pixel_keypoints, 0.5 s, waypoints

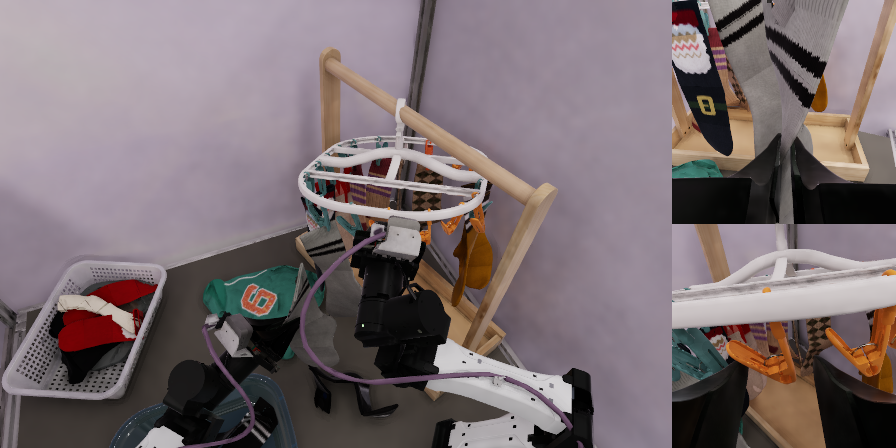R 85 15 717, 18 -83 53, 98 17 -6, 50. L -74 172 771, 71 -67 22, 66 52 -54, 4. Camera 1013, -1 -67 -74

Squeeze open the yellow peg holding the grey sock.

R547647449518538446561537453 L371763473421680494414671488
